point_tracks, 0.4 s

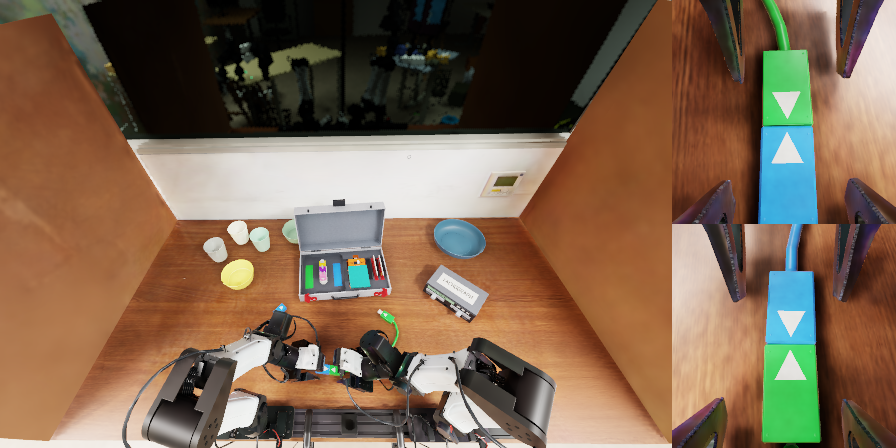R 19 438 766, -71 42 56, 10 -73 68, 51. L -56 431 775, 72 53 45, -12 73 -67, 52. Camera 878, -2 -68 -74
0: (374.7, 367.3, 0.699)
1: (341.3, 385.6, 0.742)
2: (343.4, 358.7, 0.790)
10: (285.1, 355.7, 0.721)
11: (315.3, 381.5, 0.750)
12: (319.4, 355.1, 0.799)

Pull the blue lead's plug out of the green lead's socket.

0: (374.6, 367.1, 0.699)
1: (341.3, 385.1, 0.743)
2: (343.5, 358.2, 0.792)
10: (285.1, 355.9, 0.722)
11: (315.0, 381.8, 0.751)
12: (319.1, 355.5, 0.800)
